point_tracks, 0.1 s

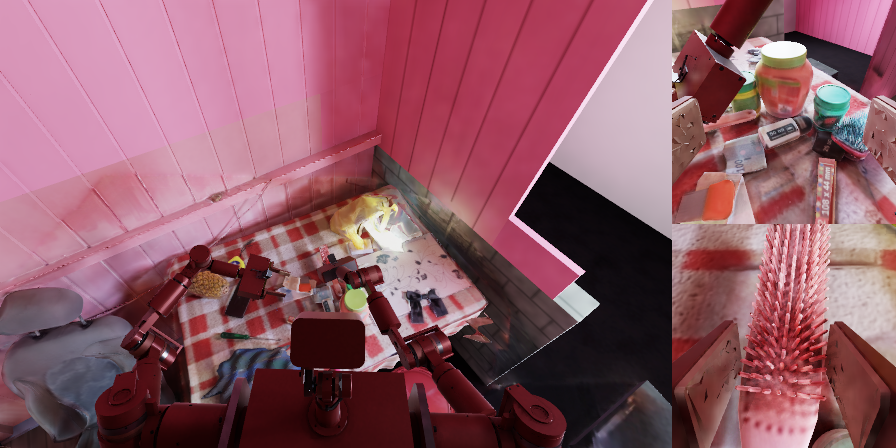R -27 162 1360, -31 -9 95, 91 -33 27, 36. L -180 208 1150, 94 28 18, -11 78 -62, 73. Camera 1224, 0 -63 -78
0: (338.7, 269.9, 1.246)
1: (323.1, 266.1, 1.352)
2: (335.6, 261.1, 1.367)
10: (249.9, 275.3, 1.128)
11: (281.3, 296.3, 1.121)
12: (287.0, 272.3, 1.178)

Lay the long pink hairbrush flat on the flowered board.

0: (338.2, 267.8, 1.238)
1: (325.7, 262.2, 1.348)
2: (332.0, 259.8, 1.355)
10: (249.9, 274.5, 1.129)
11: (281.2, 295.6, 1.121)
12: (286.9, 271.6, 1.179)
